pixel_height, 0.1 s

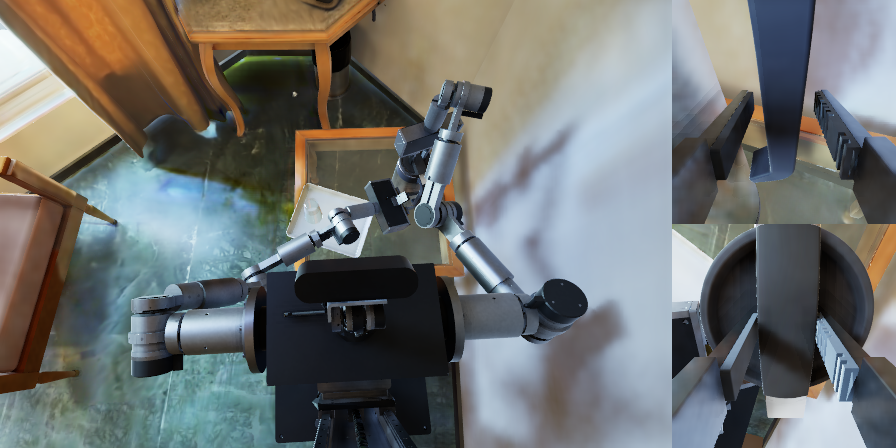R 225 968 507, 0 100 1, 94 0 34, 32. L 255 1088 427, 87 38 31, 34 1 -94, 36. Camera 1281, -1 95 30, 100 2 0

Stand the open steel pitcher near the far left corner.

R417159310498500499468 L423198194500501500464
